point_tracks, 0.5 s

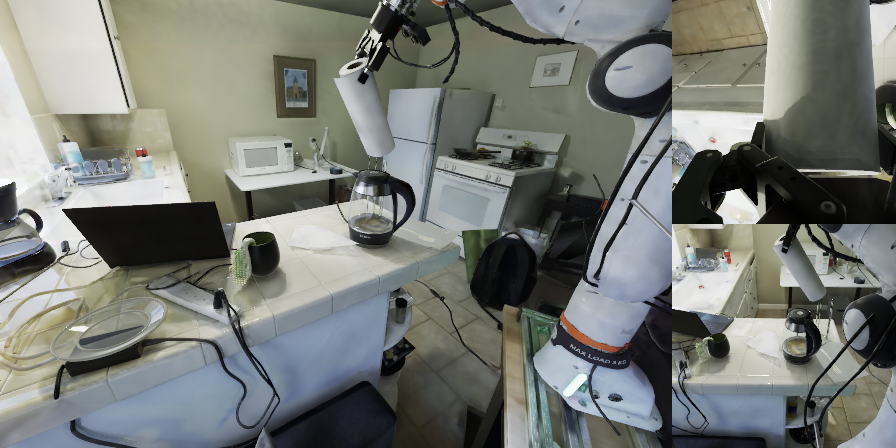R 59 -413 752, -49 66 57, 20 72 -66, 81. Camera 771, 1 -91 -42
0: (382.3, 30.5, 0.684)
1: (352.7, 70.2, 0.786)
2: (361.7, 83.1, 0.719)

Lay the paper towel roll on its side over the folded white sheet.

0: (363.4, 46.4, 0.653)
1: (339.9, 92.3, 0.739)
2: (353.8, 101.7, 0.711)
